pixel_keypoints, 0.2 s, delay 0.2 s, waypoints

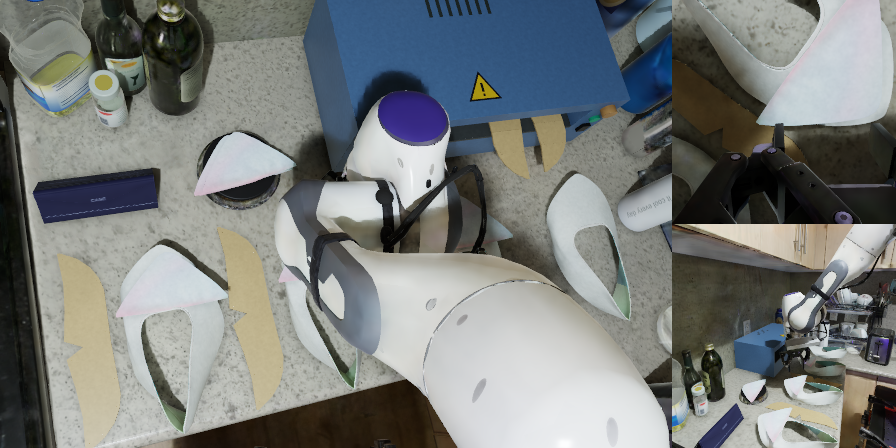R 23 13 910, -15 34 93, -76 -64 12, 64. Camera 953, 22 -27 -94

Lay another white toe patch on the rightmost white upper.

R493410521497493515473426525
